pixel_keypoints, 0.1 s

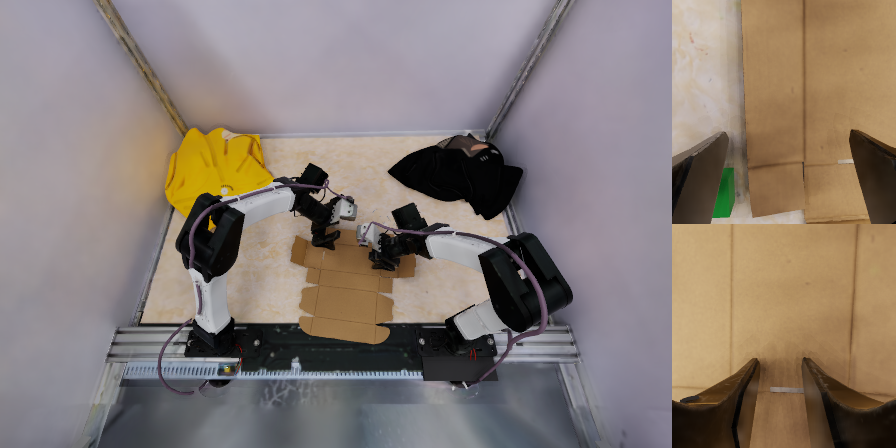R 114 110 888, -67 31 67, 10 -86 50, 33. L -3 29 916, 68 46 56, -13 84 -53, 90. Camera 855, -3 -49 -87

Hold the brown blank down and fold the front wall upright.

R573546507541571513542552508 L472491512498542512502497513
